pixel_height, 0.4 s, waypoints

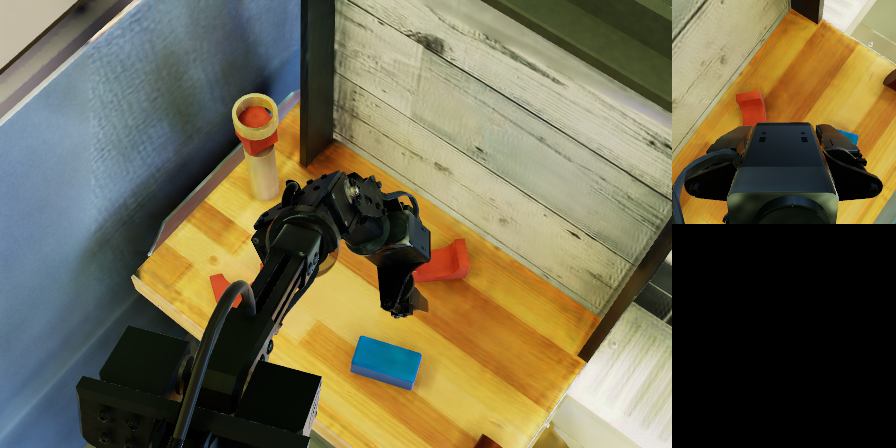R 67 748 329, 45 89 6, -3 8 -100, 51. Camera 843, 0 89 45, 100 0 0

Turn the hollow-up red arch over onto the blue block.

R414243056494482474501
